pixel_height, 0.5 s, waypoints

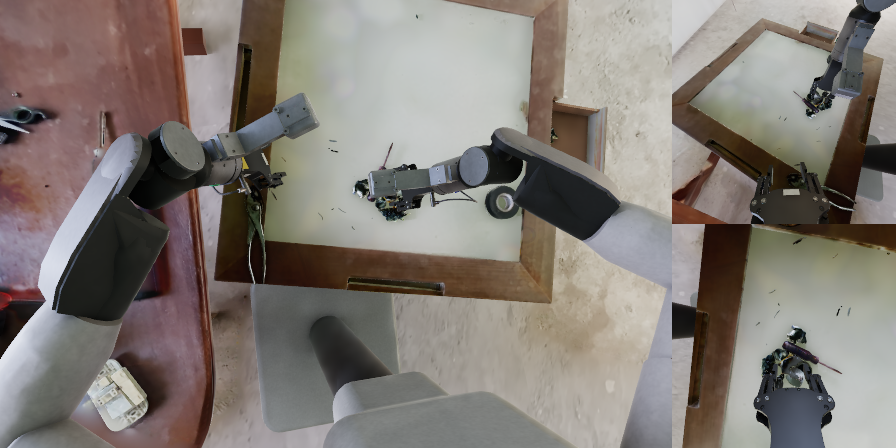R 265 800 112, -26 96 -3, -9 1 100, 46. L 6 685 144, 45 87 22, 43 0 -90, 51. Camera 849, 17 98 5, 99 -17 0

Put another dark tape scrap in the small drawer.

R393192036500500500488 L271160164500500500499
